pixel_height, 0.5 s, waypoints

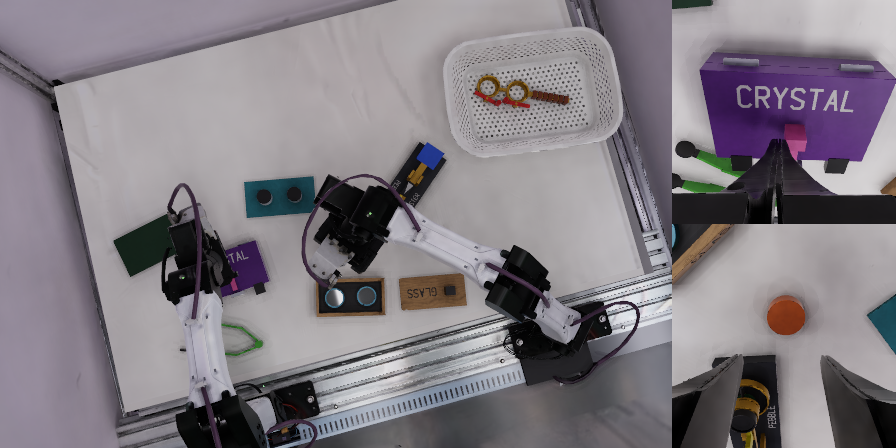R 33 1244 91, -26 93 -27, -80 -5 60, 53. L -226 1254 15, -8 97 21, 92 -1 39, 0. Camera 1322, 0 100 9, 100 0 0

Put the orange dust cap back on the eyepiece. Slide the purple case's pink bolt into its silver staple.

R346237049502498497501 L223261078500506500500
